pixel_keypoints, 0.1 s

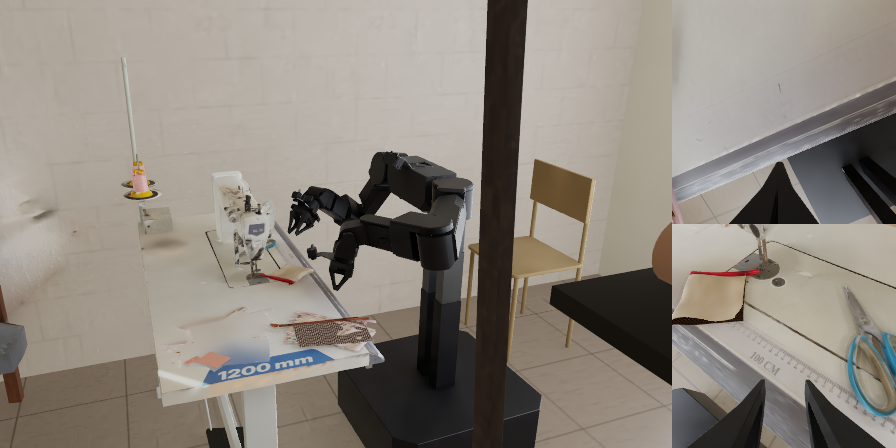R -148 25 2070, -47 77 -43, -82 -20 54, 30. L 1 182 1716, -21 90 37, 7 -36 93, 0. Base. Camera 805, 0 -94 -34

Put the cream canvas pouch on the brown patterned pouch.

R475472500465513499452509501 L505534515496584515494589515 B500500501
